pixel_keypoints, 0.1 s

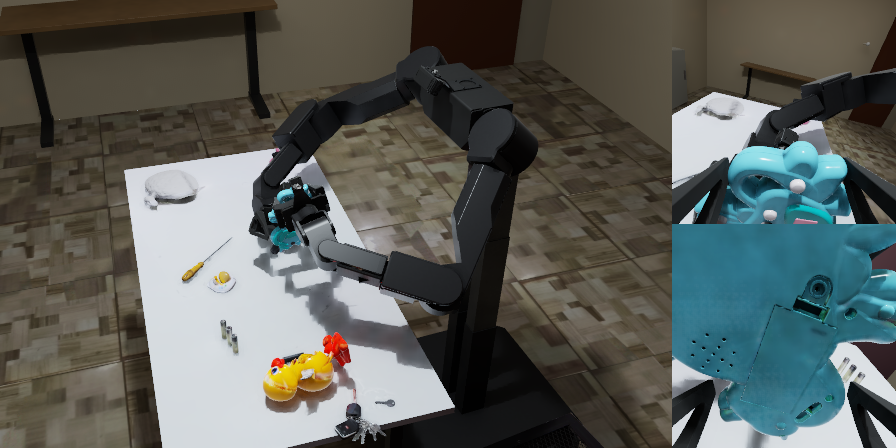R -126 34 1885, 35 52 -78, -88 -10 -46, 99. L -102 -70 1810, -36 -52 77, 91 -38 16, 82. Camera 1202, 0 -83 -56

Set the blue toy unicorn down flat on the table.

R433472515467512517422505516 L474498498474449497441469498
